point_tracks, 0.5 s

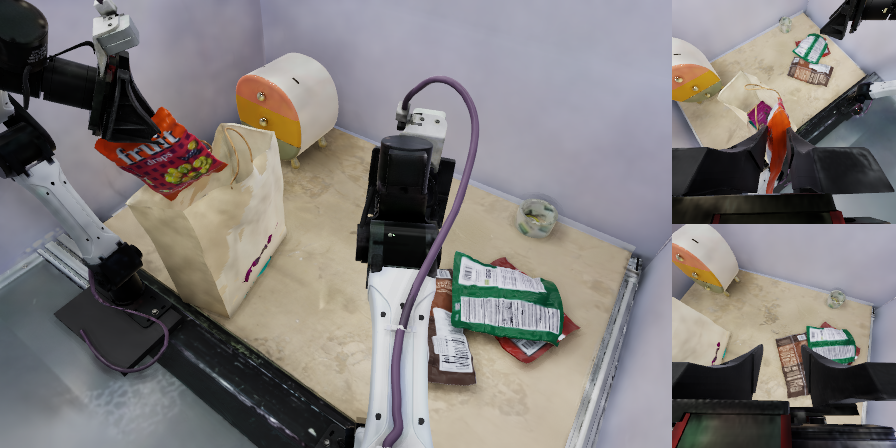R 113 -46 693, 25 -42 87, 96 20 -18, 61. L -263 -143 657, 83 12 54, 32 68 -65, 27. Camera 819, 0 -68 -73
0: (398.5, 226.9, 0.588)
1: (382.9, 189.5, 0.700)
2: (434.3, 199.2, 0.685)
10: (63.5, 106.2, 0.592)
11: (158.9, 136.3, 0.642)
12: (157.0, 119.3, 0.672)

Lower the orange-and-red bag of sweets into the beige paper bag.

0: (398.6, 226.8, 0.588)
1: (383.3, 189.5, 0.700)
2: (433.9, 199.1, 0.685)
10: (101.1, 150.7, 0.629)
11: (185.8, 154.6, 0.703)
12: (181.7, 145.4, 0.710)
